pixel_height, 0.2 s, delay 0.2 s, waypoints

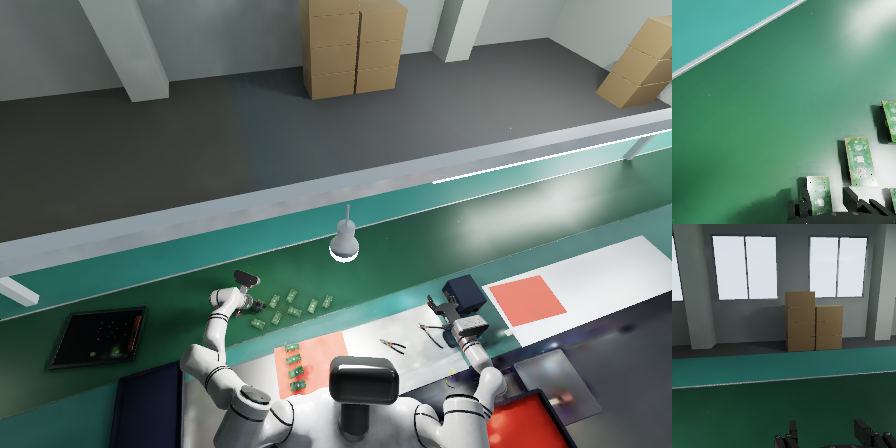R 411 1036 486, -22 28 93, 97 0 23, 64. L -288 1230 538, 14 93 35, 93 0 -37, 40. Camera 1262, 3 78 62, 100 -3 0

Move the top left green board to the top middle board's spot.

L267317057500545501501
